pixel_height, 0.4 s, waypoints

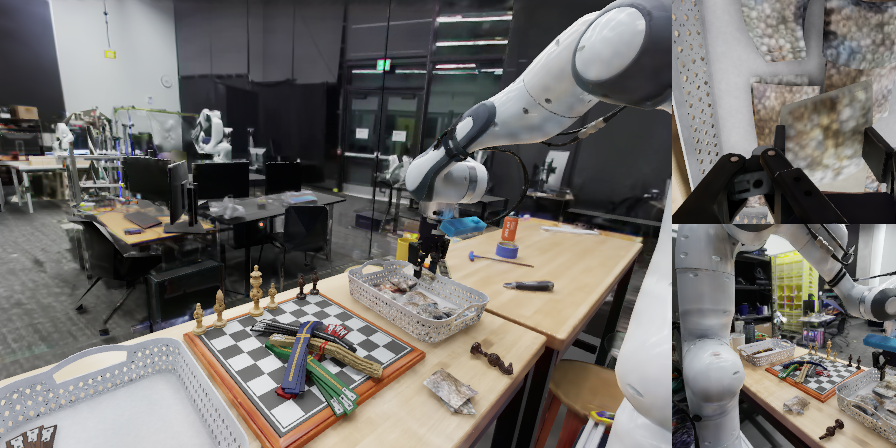R 263 331 825, -2 100 2, -82 0 -57, 54. Camera 443, 1 24 97, 100 -6 0

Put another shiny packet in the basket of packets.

R422290043497496498466
